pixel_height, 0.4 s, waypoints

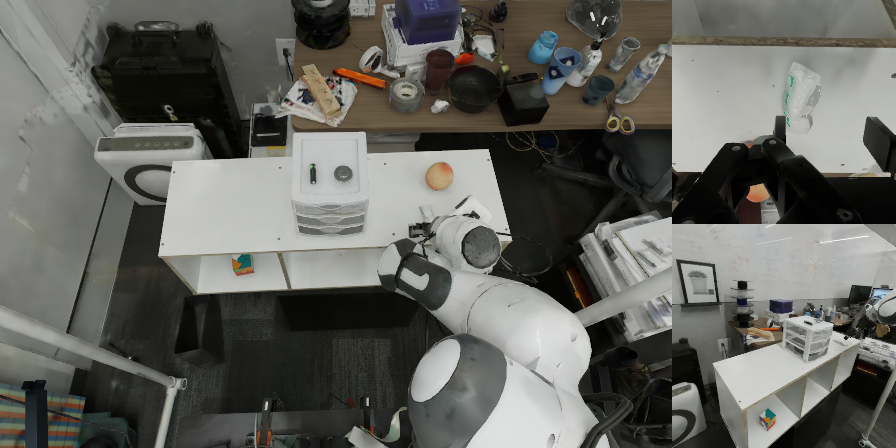R 231 940 475, -3 84 54, -100 0 -5, 62. Camera 1315, 0 89 46, 100 0 0

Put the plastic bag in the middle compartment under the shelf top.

R429223320499497501501
